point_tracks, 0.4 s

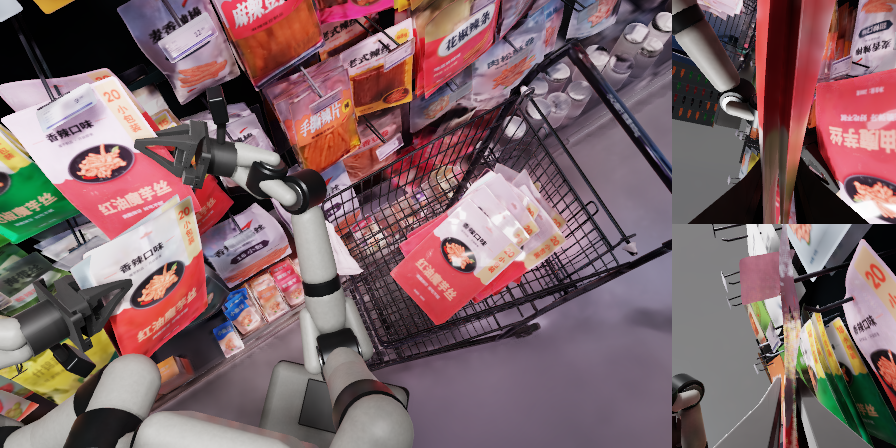R -285 -119 733, -89 -13 -43, -25 -64 72, 9. L -305 83 703, 63 -43 65, -77 -41 48, 16. Camera 1954, -11 -35 -93
0: (223.5, 158.4, 0.785)
1: (142.7, 148.3, 0.723)
2: (143.3, 138.1, 0.744)
10: (33.9, 330.9, 0.626)
11: (113.6, 276.7, 0.712)
12: (128.0, 288.6, 0.694)

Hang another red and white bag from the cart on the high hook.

0: (222.5, 160.7, 0.794)
1: (142.8, 148.8, 0.734)
2: (143.3, 141.1, 0.750)
10: (32.1, 331.3, 0.625)
11: (113.8, 278.0, 0.708)
12: (125.7, 288.1, 0.693)
